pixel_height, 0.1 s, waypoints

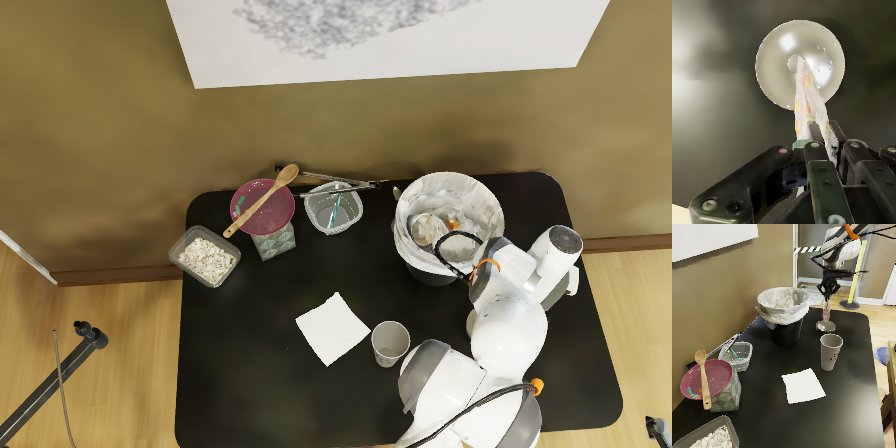R 441 1377 496, -4 100 -2, -45 0 89, 9. Camera 1602, 0 89 46, 100 0 0

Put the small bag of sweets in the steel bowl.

R508306225501496496491
